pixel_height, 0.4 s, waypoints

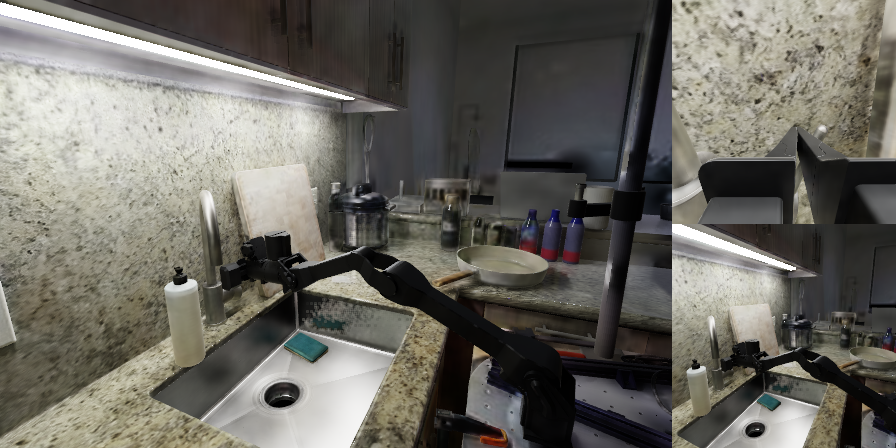R -285 333 877, -83 8 55, 55 1 84, 0. Camera 457, 0 24 97, 100 1 0

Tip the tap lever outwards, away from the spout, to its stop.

R233266129500505499500
